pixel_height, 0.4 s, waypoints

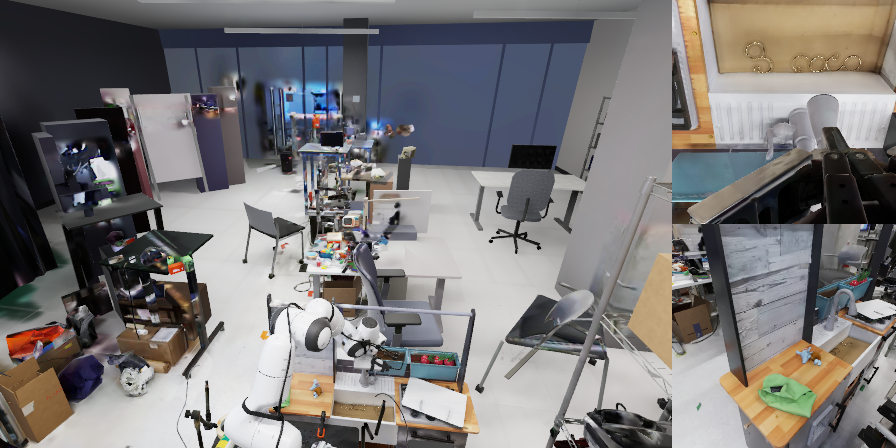R 148 1282 1219, 2 98 20, -100 0 10, 0. Camera 1710, 0 40 92, 100 0 0

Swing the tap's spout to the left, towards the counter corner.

R371369413502500500500
